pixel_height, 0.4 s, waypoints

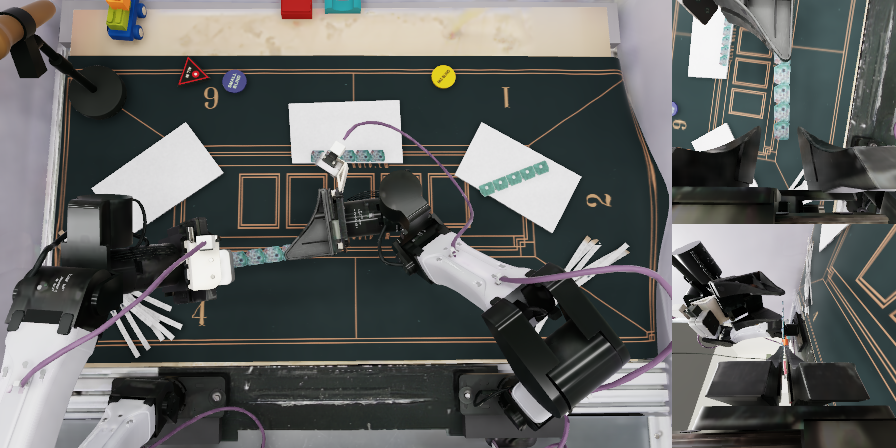R -61 671 44, -99 9 -12, 8 99 7, 3. L -178 664 27, 71 69 14, 15 5 -99, 57. Camera 813, 1 99 12, 100 -1 0

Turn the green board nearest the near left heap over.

R293249142500500500497 L219261145501500503501
